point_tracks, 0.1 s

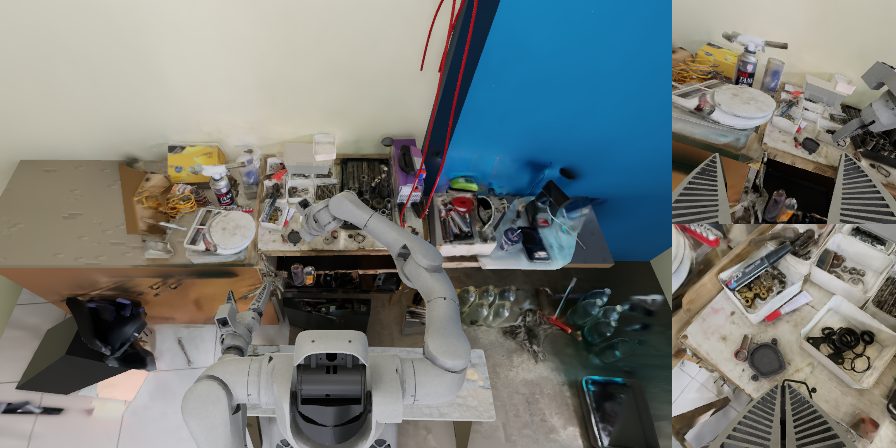R -110 37 1473, -25 19 95, 80 -51 31, 1. L -271 202 1247, 0 -58 82, 94 -27 -19, 119. Camera 1354, 0 -52 -85
0: (312.5, 228.1, 1.359)
1: (303.8, 235.4, 1.469)
2: (308.5, 232.4, 1.476)
10: (242.3, 318.1, 1.149)
11: (269.9, 283.2, 1.234)
12: (229.8, 293.8, 1.260)

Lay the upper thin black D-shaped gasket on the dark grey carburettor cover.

0: (310.5, 227.0, 1.357)
1: (301.9, 234.0, 1.468)
2: (306.4, 231.3, 1.475)
